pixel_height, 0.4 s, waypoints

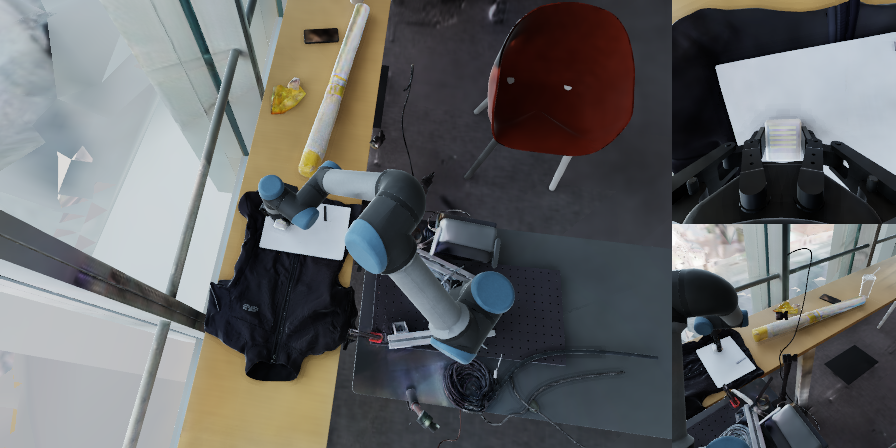R -192 1473 541, 0 100 0, 95 0 -32, 40. Camera 1513, 0 94 34, 100 0 0

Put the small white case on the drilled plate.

R304226152500500500460
